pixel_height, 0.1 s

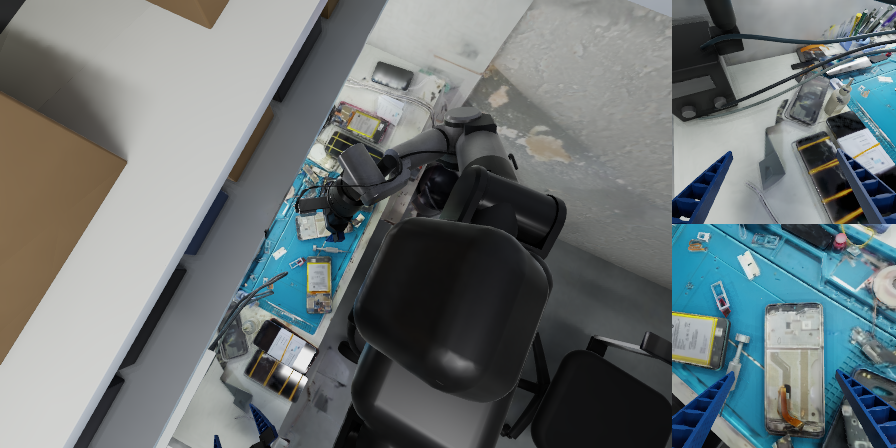R -31 893 151, -35 91 -21, -18 15 97, 101. L -232 794 -342, -51 59 63, 75 -5 66, 101. Camera 940, 0 99 16, 100 0 0

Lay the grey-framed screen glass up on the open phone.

R326222041510500498500
